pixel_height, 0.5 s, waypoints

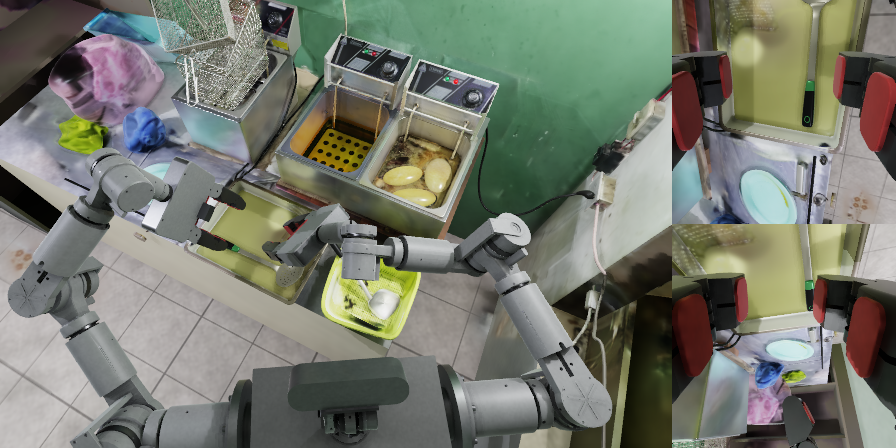R -186 1034 503, -50 79 35, -63 -6 -78, 74. L -325 970 519, 20 95 24, -44 30 -85, 106. Camera 1239, -1 88 47, 100 2 0

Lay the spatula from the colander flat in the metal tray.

R316214314494527494512 L235227267499502500499
